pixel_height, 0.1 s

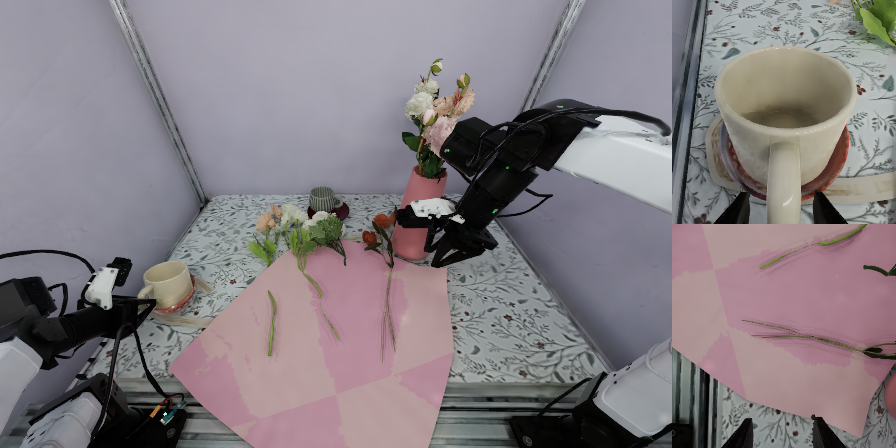R 175 334 309, -39 92 -3, -3 2 100, 37. L -437 482 307, 13 62 77, 99 0 -17, 38. Camera 579, -1 64 77, 100 1 0

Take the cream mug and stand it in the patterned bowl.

R435254245500500500501 L138305105499500501501
